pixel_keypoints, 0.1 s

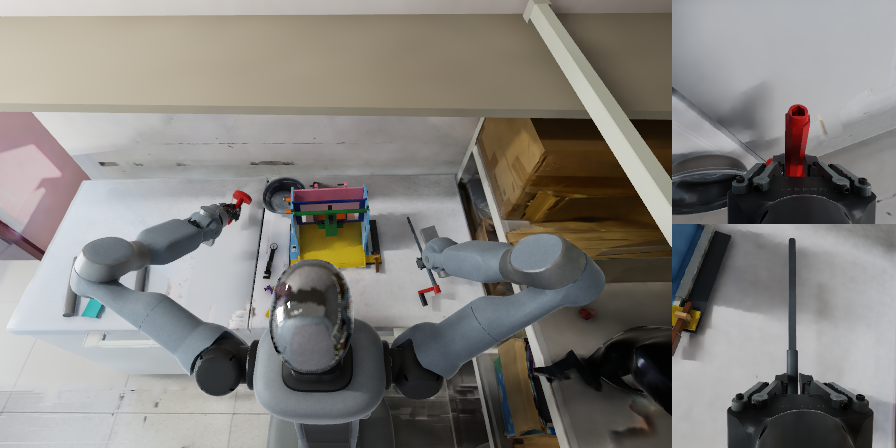R 317 136 1230, 11 19 98, 95 -30 -5, 14. L -390 -69 1385, 8 -26 96, -92 -39 -3, 22. Camera 1177, -1 -56 -83

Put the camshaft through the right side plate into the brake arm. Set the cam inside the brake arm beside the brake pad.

R596550497589553498594549498 L395494481404481483408485483
